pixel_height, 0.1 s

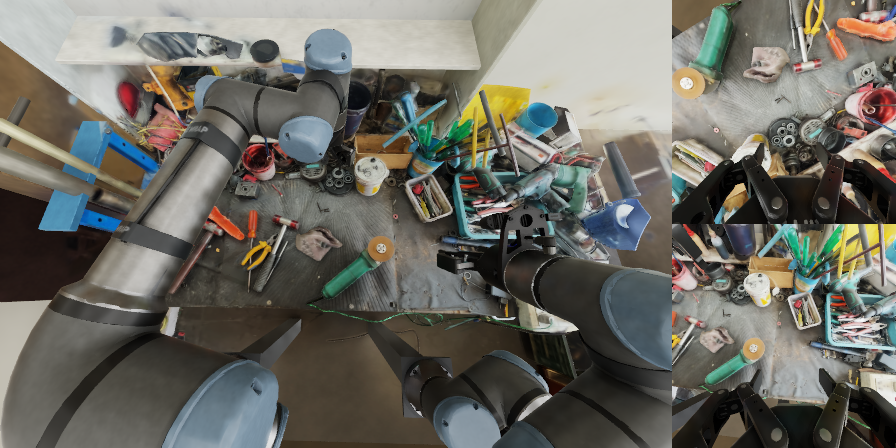R 274 480 76, -2 94 34, 100 -1 9, 87. L -23 556 356, -3 100 2, -86 -4 51, 81. Camera 786, 0 96 28, 100 0 0

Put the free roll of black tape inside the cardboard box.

R459252306500500500501 L318167243500508518506
